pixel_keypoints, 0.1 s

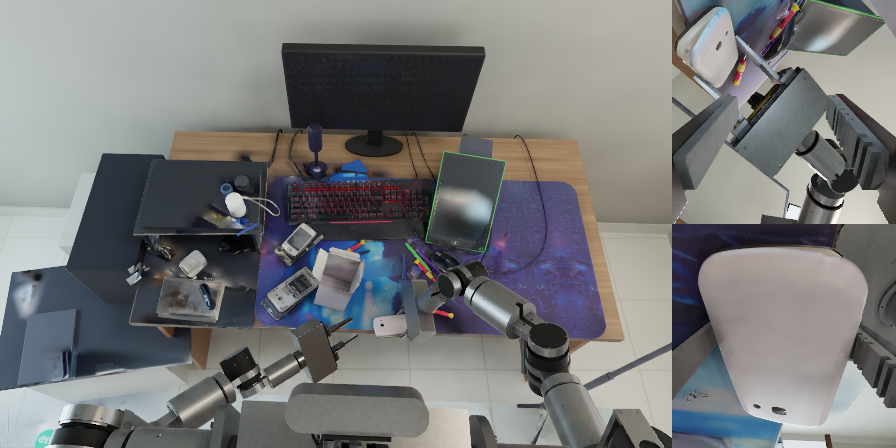R 184 281 1427, -27 48 84, 8 88 -47, 62. L 37 276 1338, 82 -41 40, -27 -89 -37, 43. Camera 1402, -1 -49 -87

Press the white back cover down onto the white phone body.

R582628500563630499567668501 L478688501516646503518664500
